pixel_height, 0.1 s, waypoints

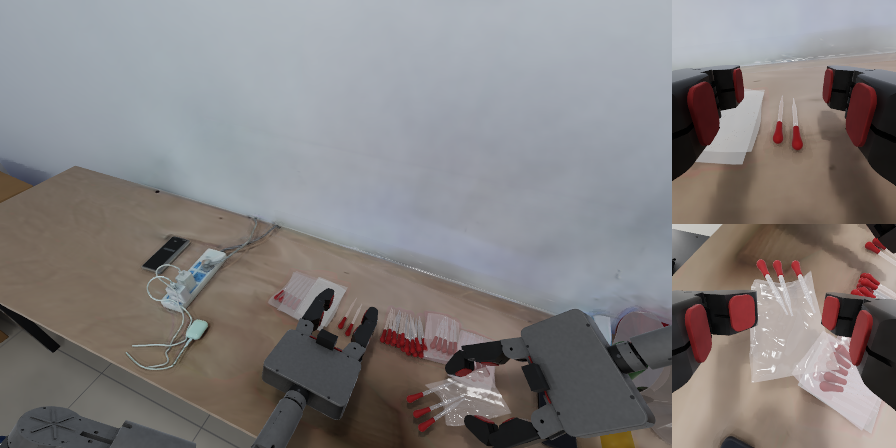R 263 721 258, -63 77 6, -5 -12 99, 53. L 31 724 499, 37 30 88, 89 15 -42, 106. Base. Camera 804, 0 66 75, 100 1 0

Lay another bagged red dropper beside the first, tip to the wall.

R468403095499501503490 L349306080500500501500
